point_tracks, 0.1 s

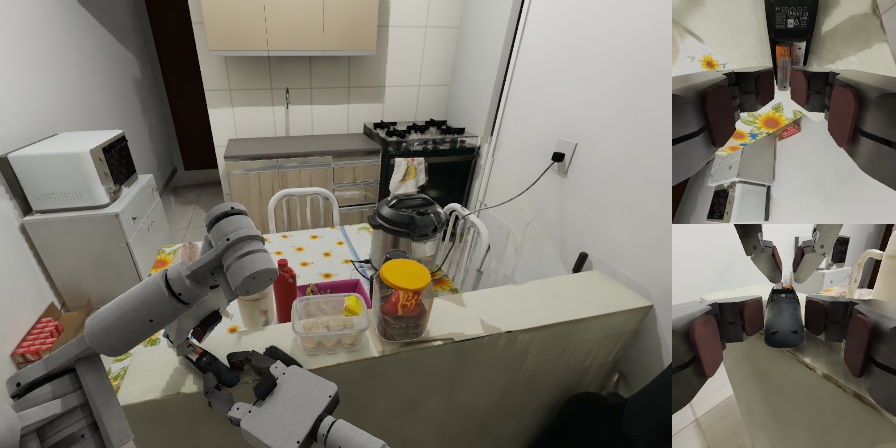R -264 335 731, -83 -11 55, 55 -37 75, 40. L -349 287 774, -40 65 64, -54 39 -74, 24. Base. Camera 666, 0 -88 -48
0: (256.7, 391.3, 0.665)
1: (209.5, 379.9, 0.709)
2: (231.0, 361.3, 0.754)
10: (198.0, 319.5, 0.697)
11: (183.4, 348.7, 0.757)
12: (199.5, 336.5, 0.790)
base: (0.000, 0.000, 0.000)

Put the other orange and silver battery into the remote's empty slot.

0: (256.6, 391.3, 0.665)
1: (209.5, 379.9, 0.709)
2: (230.8, 361.5, 0.754)
10: (198.1, 319.7, 0.696)
11: (182.3, 349.8, 0.754)
12: (200.6, 335.8, 0.792)
